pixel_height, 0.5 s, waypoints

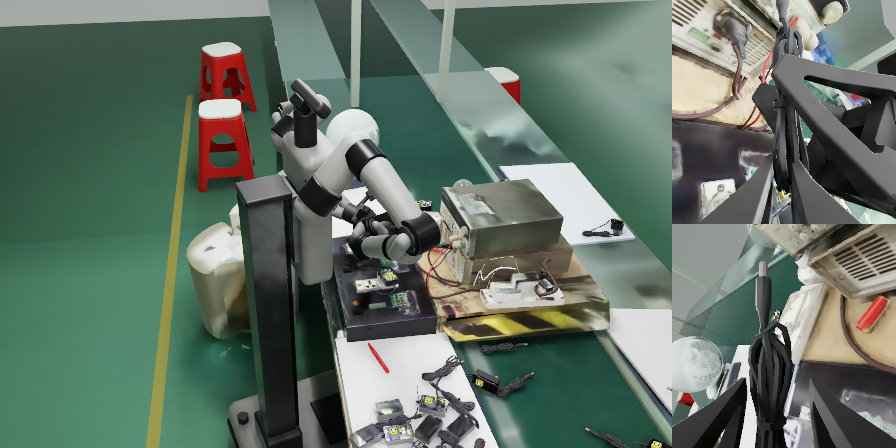R 191 1051 1535, 53 29 80, 37 77 -52, 39. L 144 1068 1527, 83 17 -53, -21 -79 -58, 10. Base. Camera 1277, 0 56 83, 100 0 0

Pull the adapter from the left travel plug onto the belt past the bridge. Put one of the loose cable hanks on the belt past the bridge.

R394232236500500500501 L378229206500500500490 B500500500
